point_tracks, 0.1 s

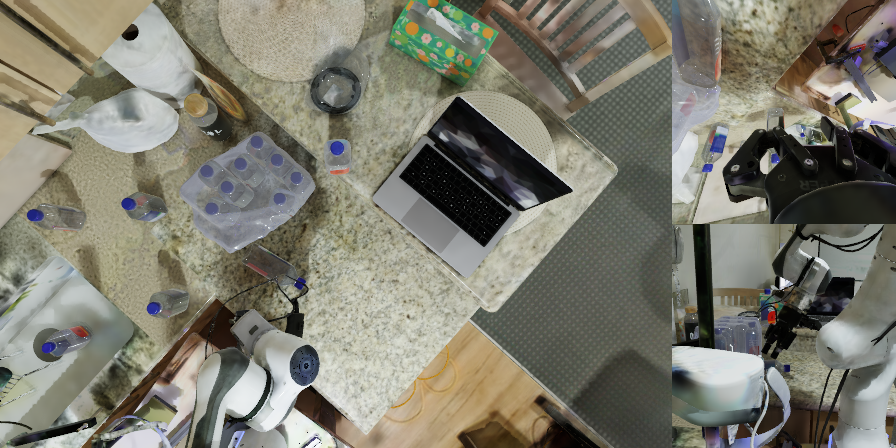R -251 269 1091, -57 4 82, -8 99 -11, 60. Camera 1481, 0 -5 -100
0: (253.3, 343.7, 0.993)
1: (234.0, 318.3, 1.095)
2: (230.6, 351.9, 1.087)

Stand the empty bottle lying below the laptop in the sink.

0: (277.6, 333.3, 1.001)
1: (253.4, 305.6, 1.096)
2: (247.6, 338.7, 1.089)
